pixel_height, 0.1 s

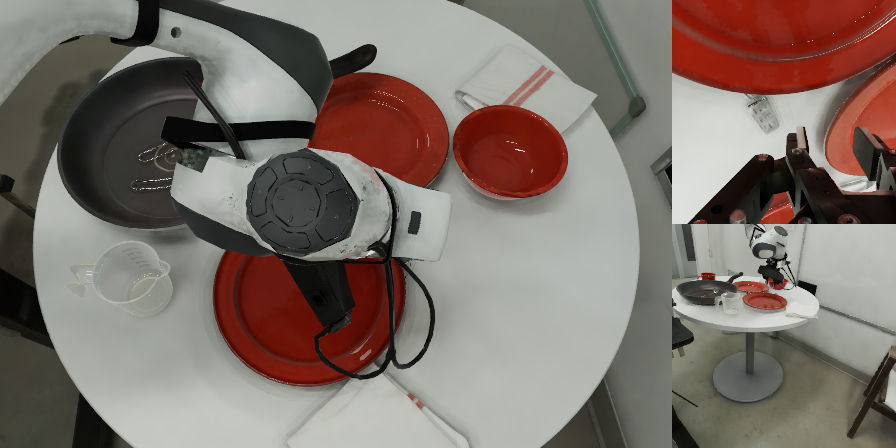R 73 561 301, 28 86 43, -54 -24 81, 40. Camera 640, 0 89 45, 100 -1 0

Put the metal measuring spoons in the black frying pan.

R413222067484483488499
